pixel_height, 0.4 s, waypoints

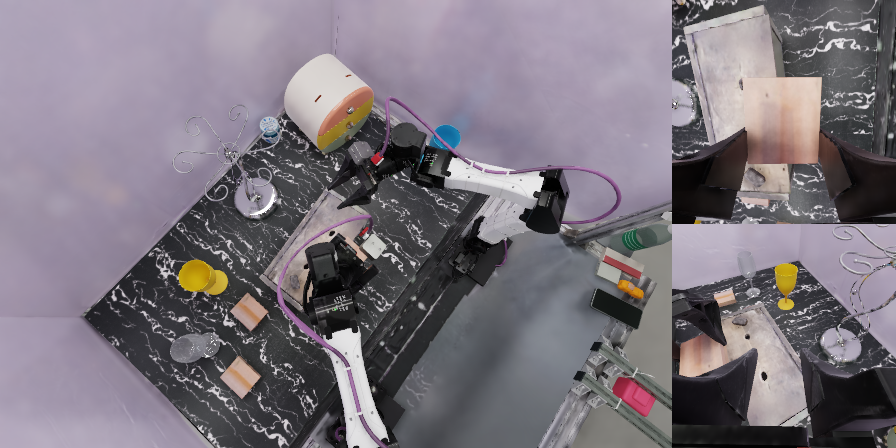R 11 746 289, -89 10 -44, -44 0 90, 49. L 29 826 142, 32 75 58, 74 19 -64, 73. Camera 1056, 1 96 28, 100 -1 0

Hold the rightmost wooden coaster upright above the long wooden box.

R335208277503475509501 L323257235497505500459
